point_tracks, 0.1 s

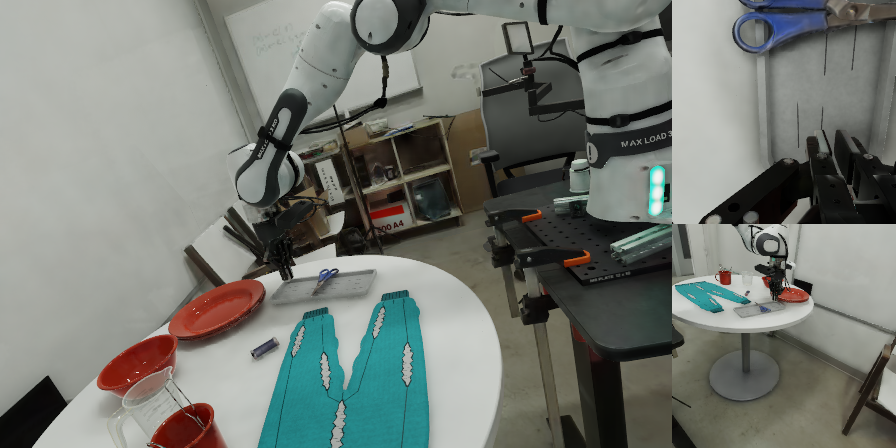R -126 135 1019, 30 91 29, -35 39 -85, 12. Camera 439, -30 -90 -30
0: (271.5, 234.1, 0.985)
1: (290.3, 272.6, 1.033)
2: (284.6, 278.8, 1.006)

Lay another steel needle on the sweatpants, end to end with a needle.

0: (273.3, 241.1, 0.990)
1: (292.0, 278.9, 1.039)
2: (286.4, 285.4, 1.011)
